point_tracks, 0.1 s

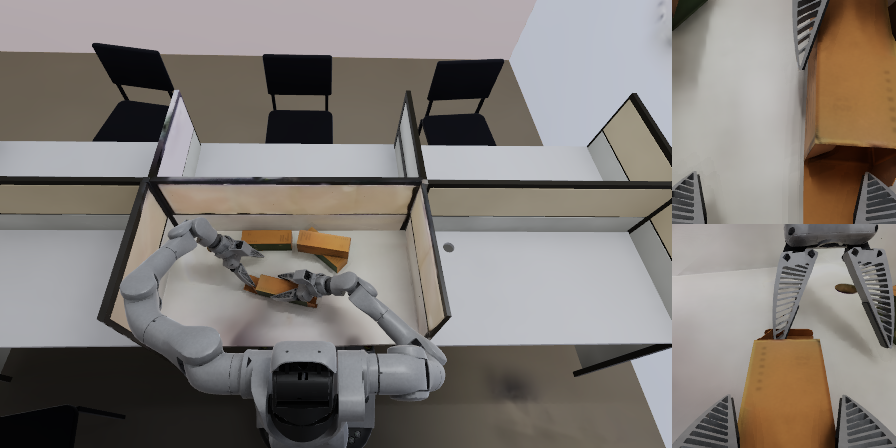R -225 245 1458, -83 12 54, 22 -83 52, 79. L -319 188 1514, 47 52 71, -16 85 -51, 118. Camera 1434, 3 -52 -85
0: (302.4, 286.4, 1.393)
1: (274.2, 299.0, 1.432)
2: (281.9, 275.7, 1.484)
10: (237.4, 257.1, 1.428)
11: (252.4, 286.6, 1.478)
12: (261.4, 255.4, 1.549)

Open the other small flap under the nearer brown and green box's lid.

0: (302.7, 286.0, 1.394)
1: (276.2, 293.7, 1.445)
2: (281.0, 279.6, 1.475)
10: (230.8, 254.9, 1.416)
11: (245.8, 285.1, 1.465)
12: (255.6, 253.6, 1.537)
